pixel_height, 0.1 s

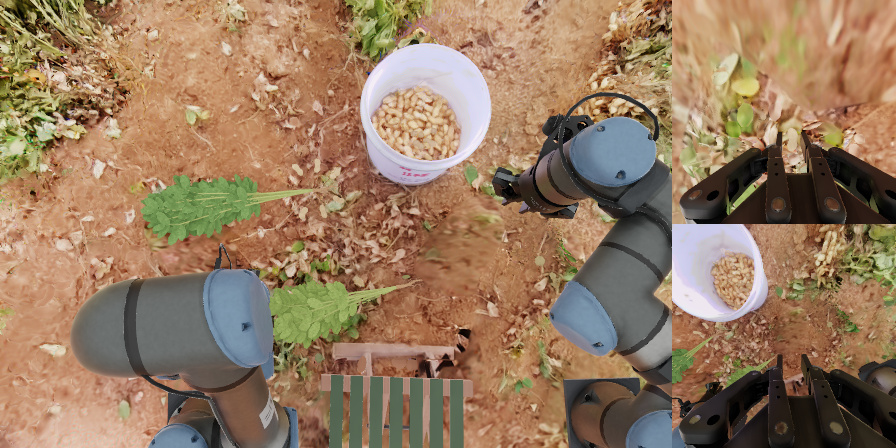R 313 859 157, 0 100 -1, 90 0 -43, 26. L -197 1285 -3, -16 99 -1, 18 4 98, 26. Camera 1304, 1 99 14, 100 -1 0

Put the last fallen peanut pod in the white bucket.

R516203445500500500499 L248298019500500500499
